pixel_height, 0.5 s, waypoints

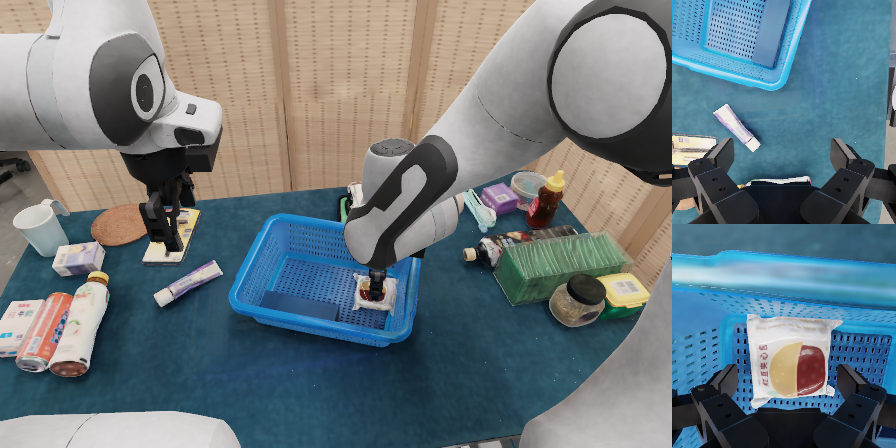R 85 681 542, -1 100 0, -15 0 -99, 85. L -227 415 435, -1 100 4, 5 4 -100, 85. Camera 737, 0 69 72, 100 0 0

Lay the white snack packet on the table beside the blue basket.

R377287032500500500499
